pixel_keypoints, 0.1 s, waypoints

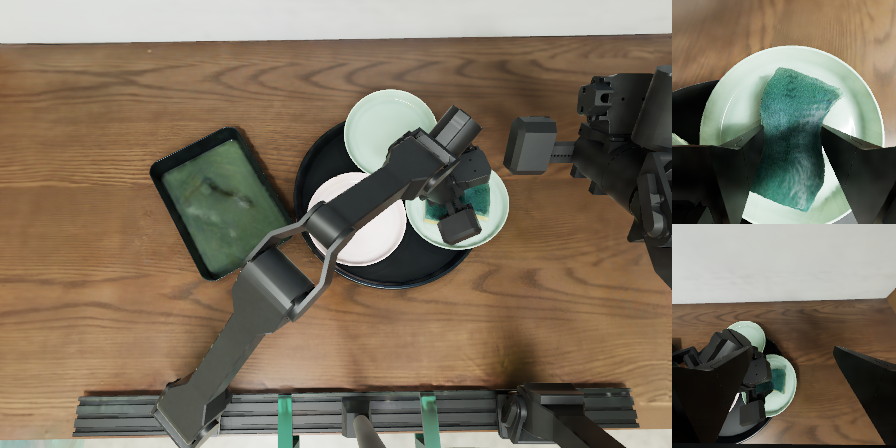R 288 -122 545, 0 -51 86, 100 0 1, 86. L 222 -44 795, 54 20 81, 24 89 -39, 50. Camera 781, 0 -33 -95

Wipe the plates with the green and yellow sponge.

R780412500685356500768357500 L597432508623473516617451496
